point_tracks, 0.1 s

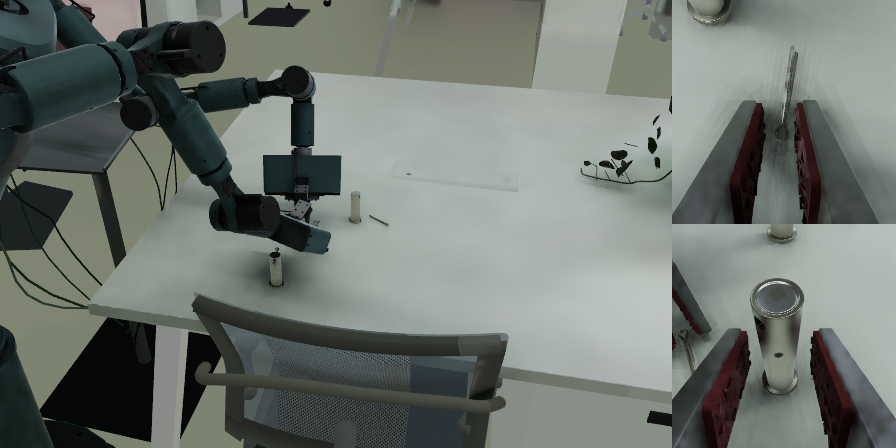R -41 21 1302, 48 13 87, 81 31 -49, 23. L -67 7 1367, -1 100 4, -100 -1 -1, 11. Camera 754, 0 -84 -54
0: (279.6, 227.4, 1.197)
1: (305.3, 231.6, 1.312)
2: (323.5, 238.9, 1.291)
10: (302.5, 167.1, 1.362)
11: (294.6, 227.2, 1.367)
12: (310.0, 227.3, 1.367)

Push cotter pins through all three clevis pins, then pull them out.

0: (279.6, 227.4, 1.198)
1: (306.5, 232.0, 1.311)
2: (322.1, 238.3, 1.293)
10: (302.5, 167.1, 1.362)
11: (295.0, 227.2, 1.367)
12: (309.6, 227.3, 1.367)
